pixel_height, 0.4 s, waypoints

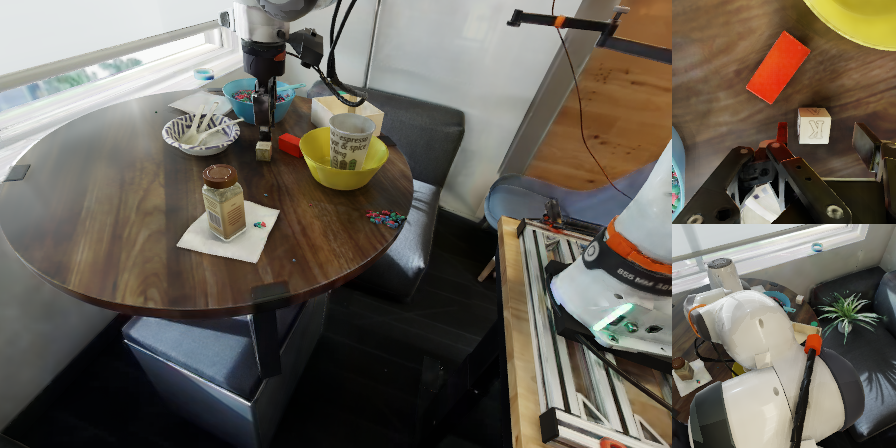R -106 308 619, 1 100 0, 3 0 -100, 58. Camera 371, 7 66 75, 99 -11 0

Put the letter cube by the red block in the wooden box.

R264145031499501501499
